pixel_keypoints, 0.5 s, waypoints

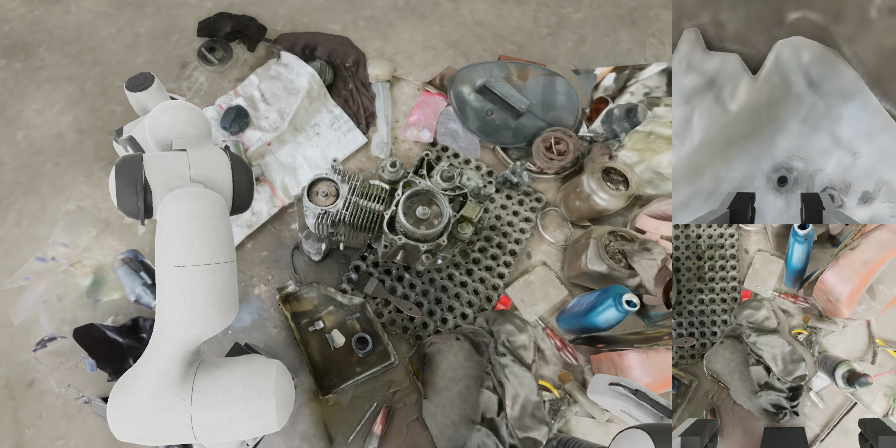R 443 294 605, 1 32 95, 82 54 -19, 77. L -462 -226 1201, -5 35 94, 29 -89 35, 25. Camera 1113, 0 -33 -95

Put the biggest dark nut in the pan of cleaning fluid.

L334361531351383530345406528
